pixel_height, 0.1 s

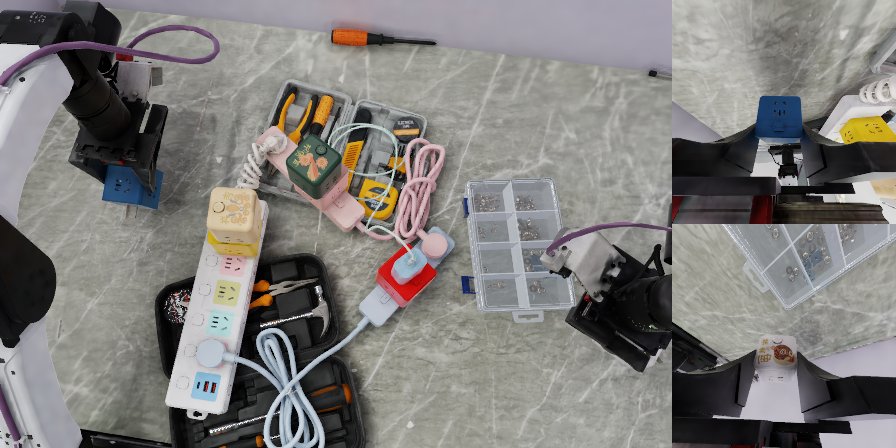R 357 672 80, -7 99 11, 57 -4 82, 58. L -297 696 293, 5 100 -7, 99 -6 -14, 60. Camera 787, 0 95 30, 100 0 0

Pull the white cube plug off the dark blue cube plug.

R622345076485498494486 L127194063486498512485
